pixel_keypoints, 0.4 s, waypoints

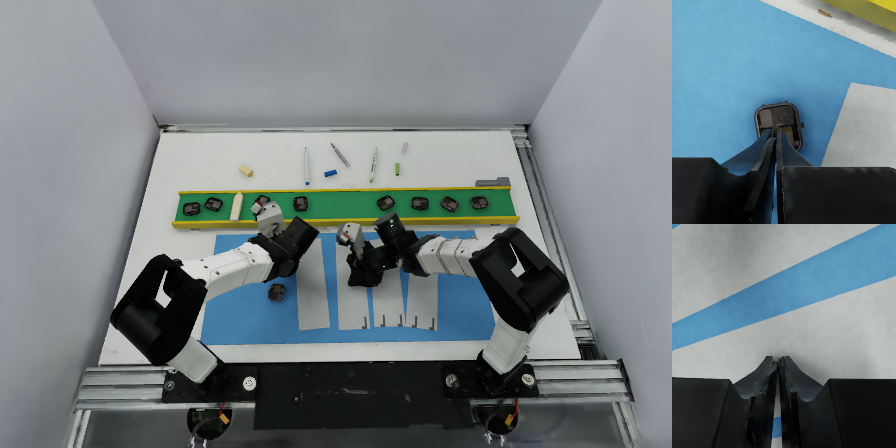R 39 138 1014, -76 30 58, 27 -66 70, 0. L -150 84 1017, -30 -15 94, 92 -32 24, 3. Camera 962, -1 -52 -86

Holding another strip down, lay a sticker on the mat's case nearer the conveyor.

R556567502516589503518580503 L449565503444544501438547503
